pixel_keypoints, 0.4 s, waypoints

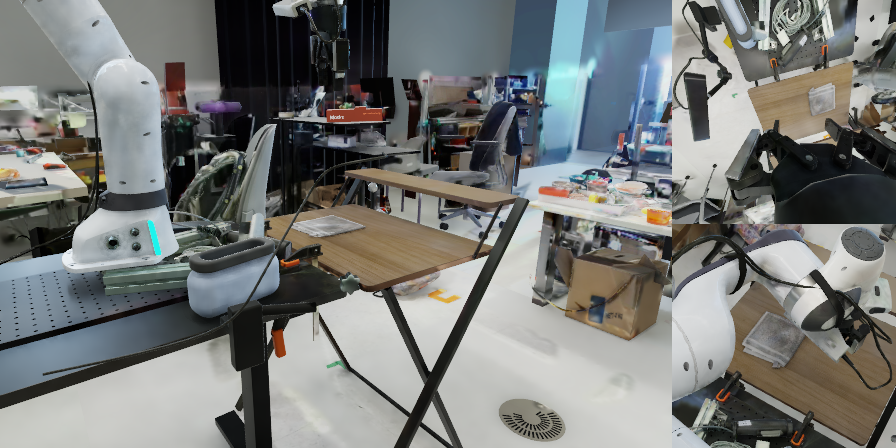R -12 -301 980, 2 90 44, -40 -40 82, 81. Camera 388, 0 -96 -27

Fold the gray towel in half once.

R498258585508342584491333570
